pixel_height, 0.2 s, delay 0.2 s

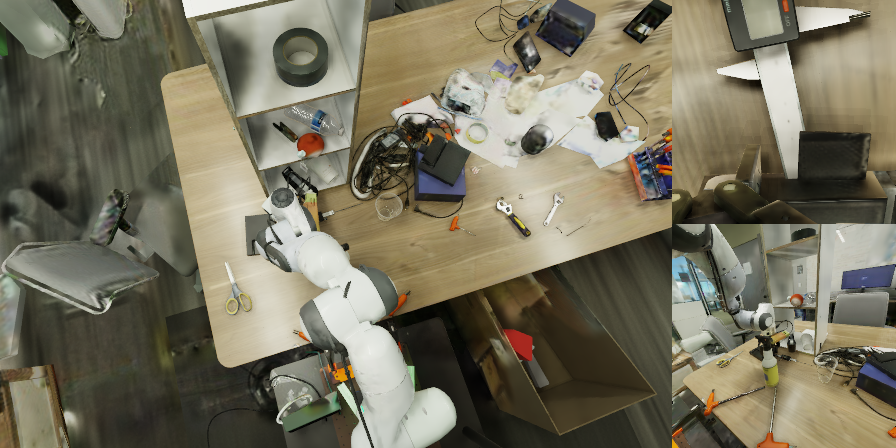R -141 1418 377, -1 100 -1, 11 -1 -99, 80. Camera 1427, 2 96 27, 100 -2 0

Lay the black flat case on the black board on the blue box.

R291231009501502499481
